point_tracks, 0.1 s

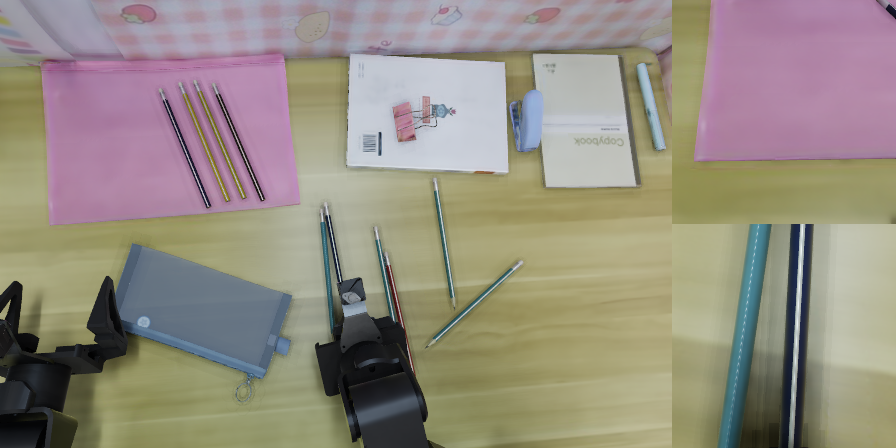R 17 131 593, -17 -28 94, 97 -22 11, 6. L -317 76 521, -8 -85 53, 100 -5 8, 99. Camera 624, 6 -18 -98
0: (371.5, 378.6, 0.479)
1: (339.5, 325.9, 0.591)
2: (358.7, 321.0, 0.594)
10: (33.8, 398.9, 0.458)
11: (115.1, 286.9, 0.526)
12: (7.6, 292.9, 0.516)

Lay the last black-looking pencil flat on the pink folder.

0: (368.0, 357.4, 0.440)
1: (335.0, 302.3, 0.550)
2: (351.3, 297.8, 0.553)
